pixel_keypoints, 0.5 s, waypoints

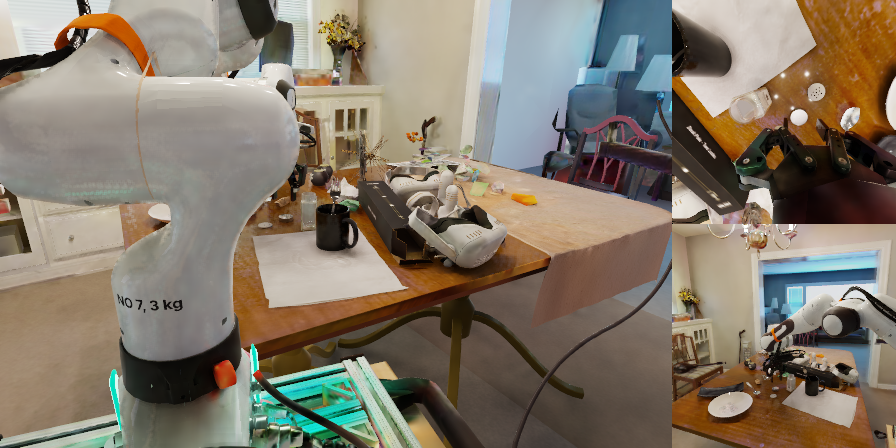R -146 -76 1162, 1 94 33, -94 -10 32, 54. Camera 416, 1 -94 -35

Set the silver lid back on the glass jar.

R449428526460490530440487523
